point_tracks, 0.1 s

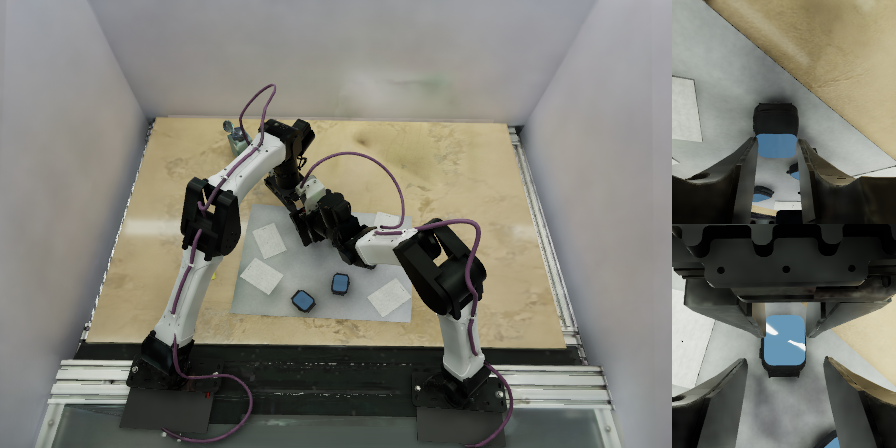R -71 -9 1073, -57 -34 75, 77 -55 33, 66. L -96 -38 1083, 0 51 86, 77 -55 32, 31. Camera 966, 2 -50 -86
0: (334.7, 237.5, 0.983)
1: (295.1, 229.7, 1.058)
2: (321.3, 211.5, 1.087)
10: (295.5, 182.0, 0.980)
11: (307.0, 204.2, 1.092)
12: (291.2, 214.7, 1.075)

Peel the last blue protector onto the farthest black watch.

0: (334.0, 238.9, 0.987)
1: (294.5, 230.5, 1.062)
2: (320.9, 212.6, 1.091)
10: (295.9, 183.5, 0.984)
11: (306.3, 205.9, 1.095)
12: (291.6, 215.7, 1.079)
